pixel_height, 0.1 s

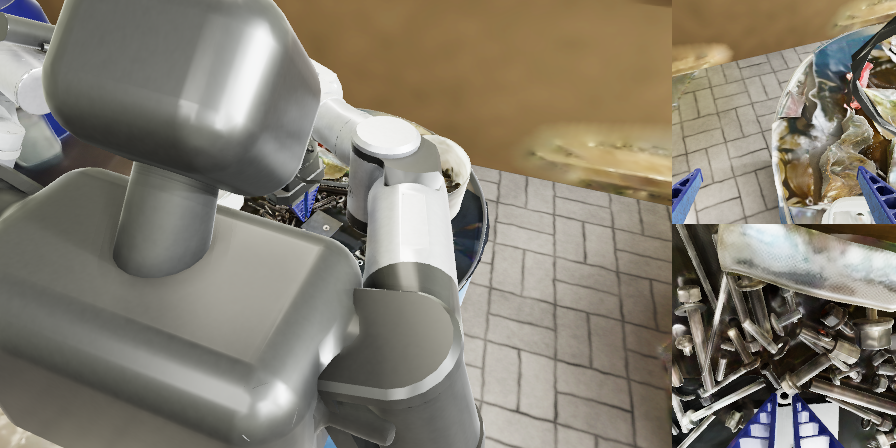R -61 761 641, 0 100 -1, 65 0 76, 12. L -291 572 759, 48 58 66, 82 -3 -57, 103. Camera 773, 0 78 63, 100 0 0

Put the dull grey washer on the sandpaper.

R303215012500500500488
